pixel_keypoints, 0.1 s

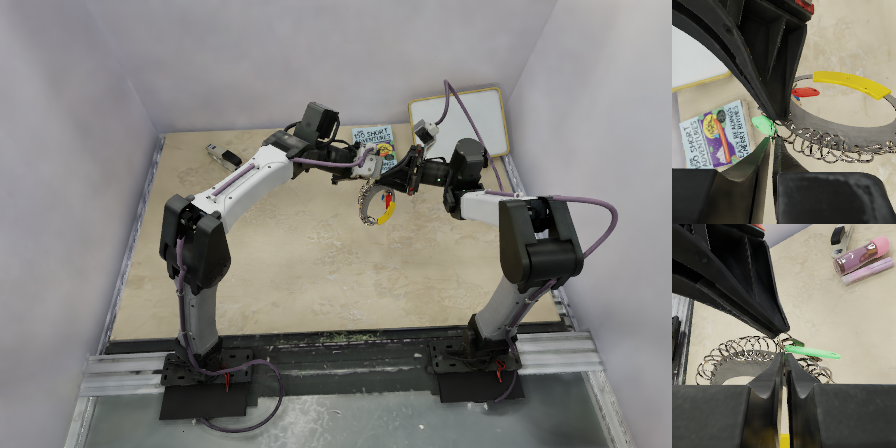R 108 -111 850, -97 -19 14, 23 -59 78, 2. L 73 -115 840, 85 20 49, -18 98 -8, 4. Camera 879, -1 -52 -86

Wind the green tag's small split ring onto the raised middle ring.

R595444500544434503545429497 L487406502530433502532424502
